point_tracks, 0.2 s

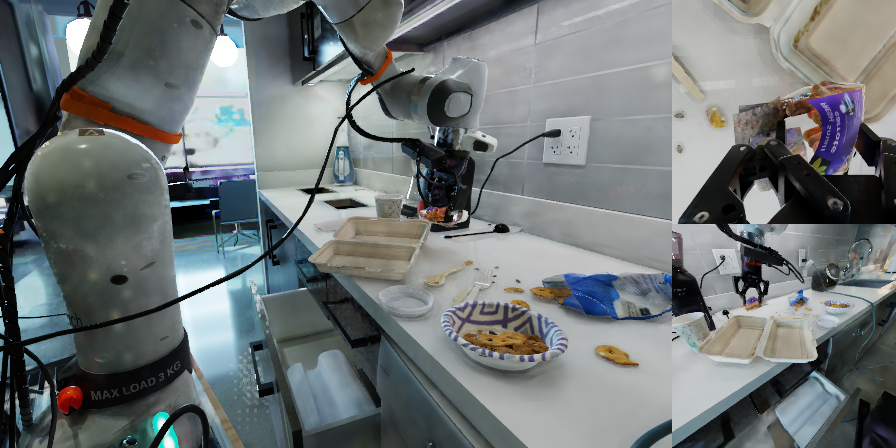R 258 -23 863, -3 90 44, -29 -43 86, 58. Camera 290, -4 -97 -24
0: (449.0, 167.5, 0.810)
1: (449.7, 221.4, 0.829)
2: (432.4, 208.5, 0.896)

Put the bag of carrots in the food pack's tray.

0: (431.7, 165.8, 0.818)
1: (433.5, 219.1, 0.838)
2: (413.1, 207.0, 0.900)
